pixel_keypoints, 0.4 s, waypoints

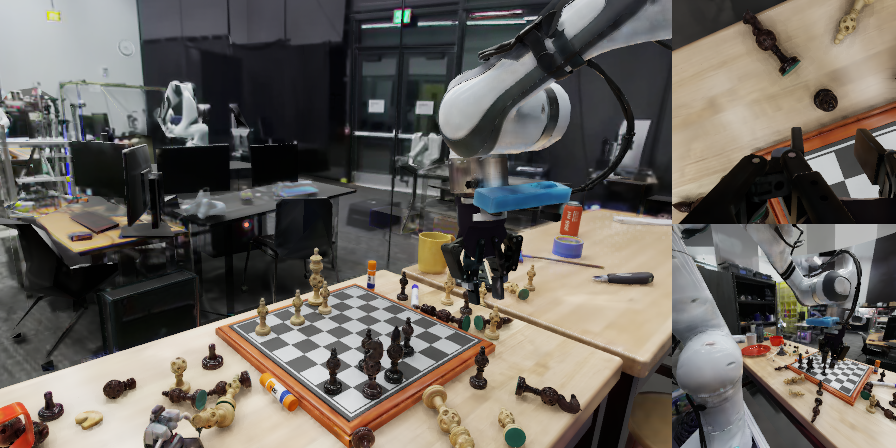R 239 113 666, 10 99 7, -94 12 -31, 39. Camera 412, 3 -97 -24

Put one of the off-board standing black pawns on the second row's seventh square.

R656569463667677477627674510
